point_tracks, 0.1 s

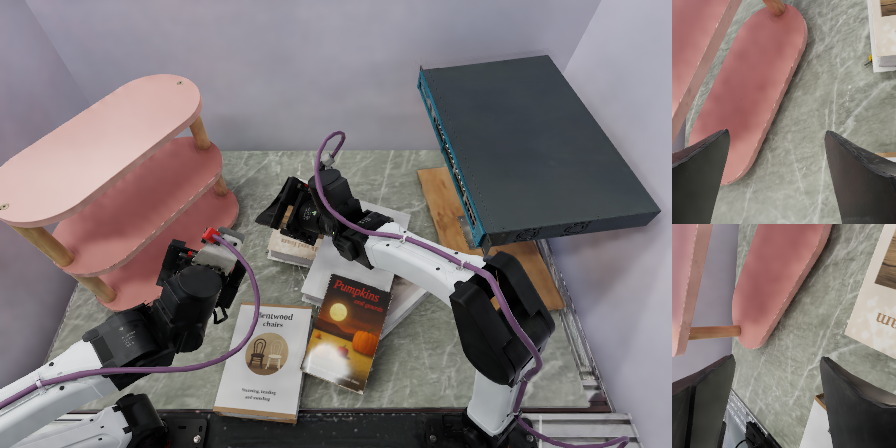R -124 -3 803, -70 -20 69, 61 34 72, 63. L -240 74 718, -7 -57 82, 89 34 31, 73. Camera 844, -1 -57 -82
0: (313.9, 235.7, 0.721)
1: (259.5, 215.1, 0.774)
2: (289.0, 229.2, 0.833)
10: (187.4, 315.5, 0.620)
11: (228.3, 272.7, 0.732)
12: (177.4, 257.1, 0.704)

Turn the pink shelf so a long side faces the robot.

0: (301.6, 220.2, 0.737)
1: (246.5, 195.7, 0.772)
2: (268.1, 212.1, 0.833)
10: (188.6, 308.1, 0.633)
11: (218.0, 263.3, 0.744)
12: (171.4, 249.1, 0.703)
